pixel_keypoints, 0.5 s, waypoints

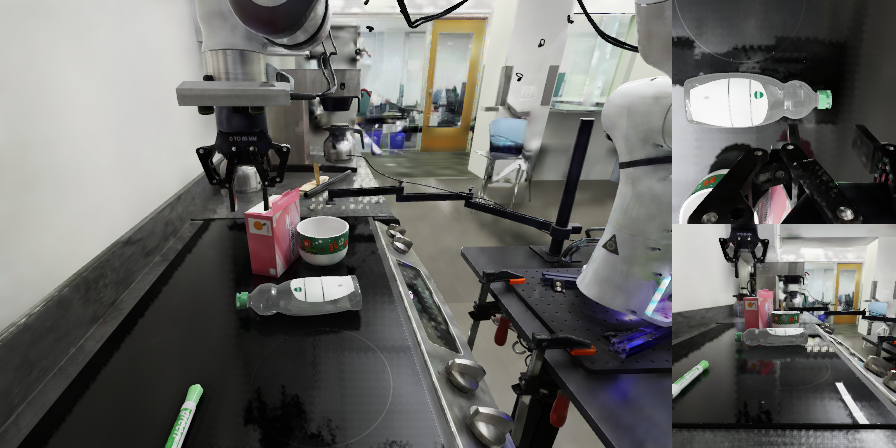R -140 -32 532, 2 95 30, -99 5 -11, 48. Camera 403, 0 -91 -40

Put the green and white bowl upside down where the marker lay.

R460332834481416799447418798
